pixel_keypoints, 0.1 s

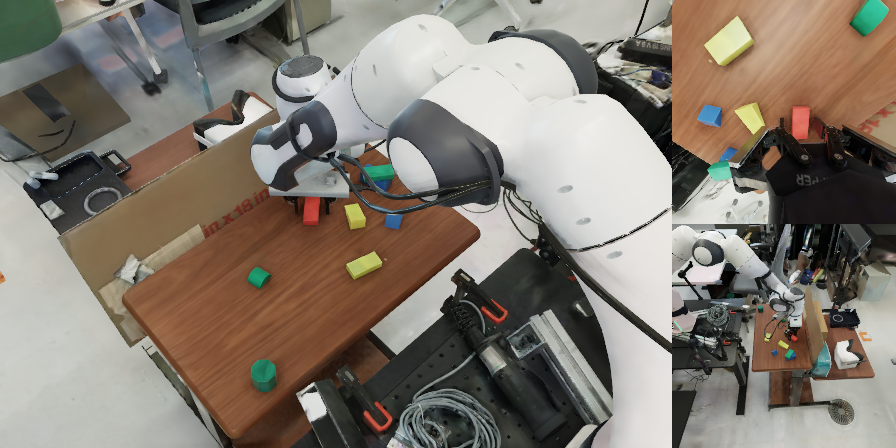R -46 -31 1221, 2 62 79, -100 -1 3, 55. Camera 972, 0 -61 -79

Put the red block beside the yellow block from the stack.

R474414502497477503456475503
